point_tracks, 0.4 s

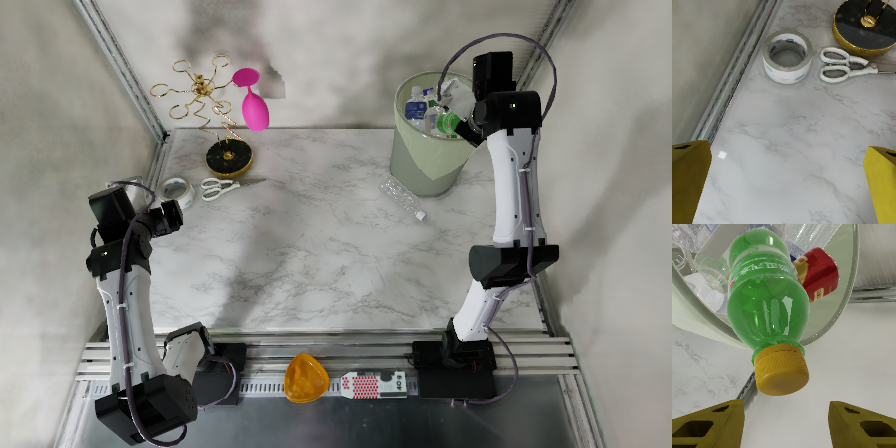R 317 -224 813, 27 -18 95, 58 -76 -31, 41. L -419 -24 832, -24 -33 91, 95 -26 16, 81. Camera 965, 1 -50 -87
0: (485.5, 118.0, 0.699)
1: (469.6, 134.4, 0.822)
2: (488.8, 111.2, 0.803)
10: (137.9, 231.6, 0.723)
11: (174.1, 207.6, 0.840)
12: (128.0, 219.2, 0.824)

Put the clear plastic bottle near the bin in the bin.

0: (485.4, 117.6, 0.693)
1: (469.1, 134.4, 0.816)
2: (488.7, 111.1, 0.797)
10: (138.0, 231.7, 0.723)
11: (174.3, 207.6, 0.840)
12: (127.9, 219.1, 0.824)
